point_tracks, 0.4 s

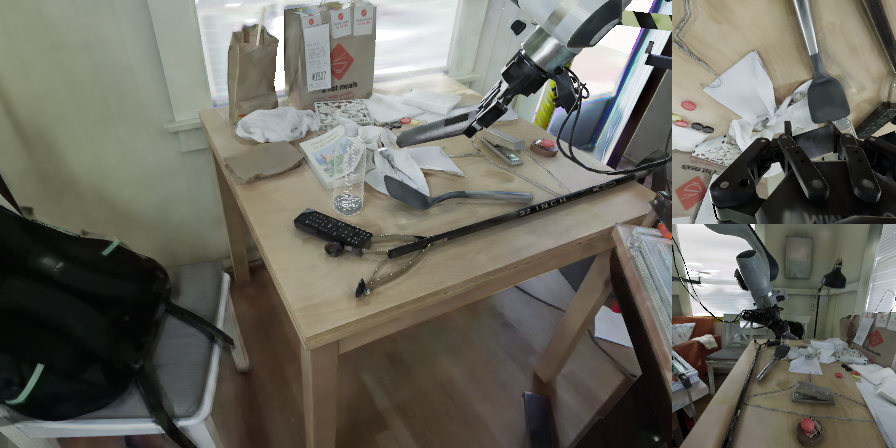R 279 -200 871, -49 57 66, -35 57 -75, 44. Camera 557, 2 -77 -63
0: (516.2, 81.5, 0.792)
1: (472.8, 121.4, 0.895)
2: (469.5, 133.7, 0.847)

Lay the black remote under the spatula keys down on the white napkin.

0: (499.4, 81.4, 0.817)
1: (463.7, 120.7, 0.919)
2: (457.9, 124.2, 0.904)
